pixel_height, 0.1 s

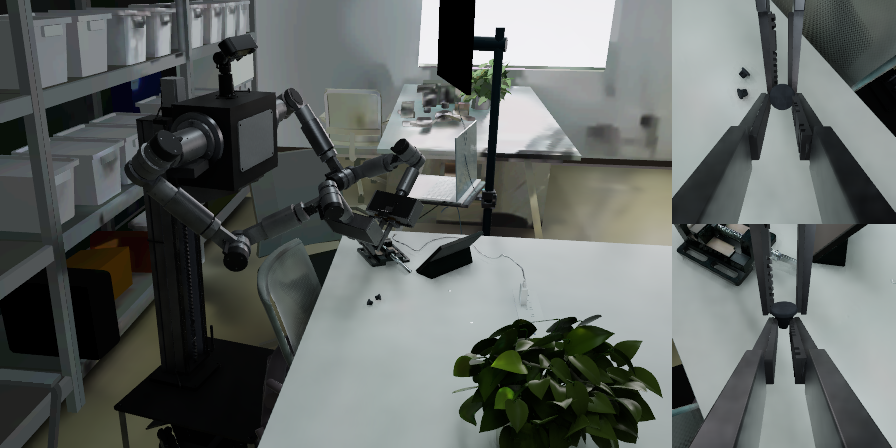R 102 749 1821, 40 77 50, 77 1 -64, 9. L 118 743 1840, -45 71 -55, -77 1 64, 16. Camera 870, 0 34 94, 100 0 0

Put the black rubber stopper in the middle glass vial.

R370251121500500500518 L375246127500500500484
